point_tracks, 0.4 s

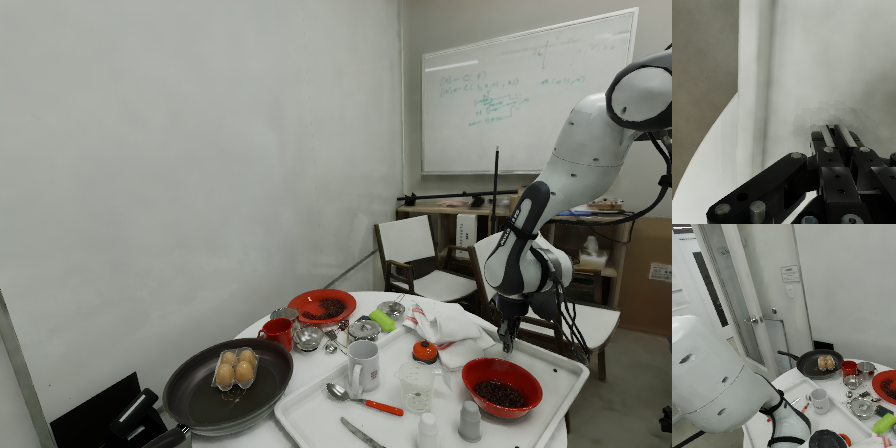R 467 337 881, 4 97 25, -71 21 -67, 8. Camera 606, -6 -97 -24
0: (511.7, 308.1, 0.851)
1: (509.3, 345.5, 0.891)
2: (505.7, 350.2, 0.872)

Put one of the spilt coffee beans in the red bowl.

0: (514.0, 296.8, 0.766)
1: (511.6, 339.5, 0.802)
2: (508.6, 343.2, 0.789)
